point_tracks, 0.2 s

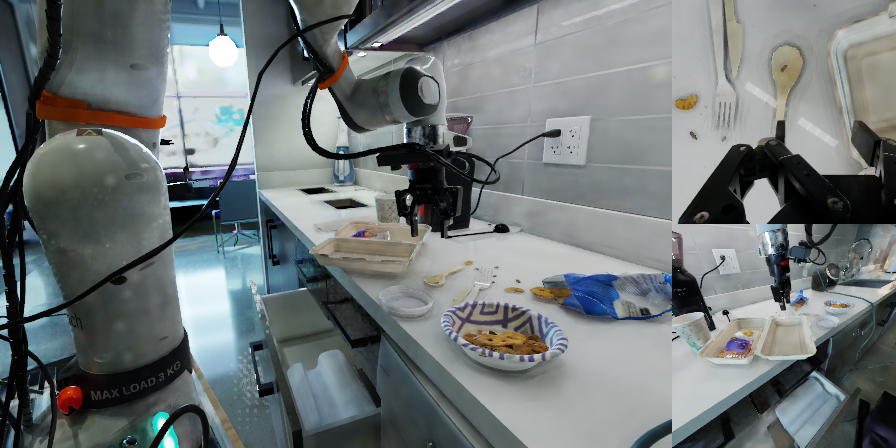R 196 21 741, 8 99 10, -78 -1 62, 58. Camera 290, -4 -97 -24
0: (426.1, 176.7, 0.728)
1: (446.9, 234.2, 0.717)
2: (412.0, 233.3, 0.765)

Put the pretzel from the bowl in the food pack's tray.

0: (430.7, 179.3, 0.690)
1: (452.2, 240.5, 0.674)
2: (417.5, 238.4, 0.732)
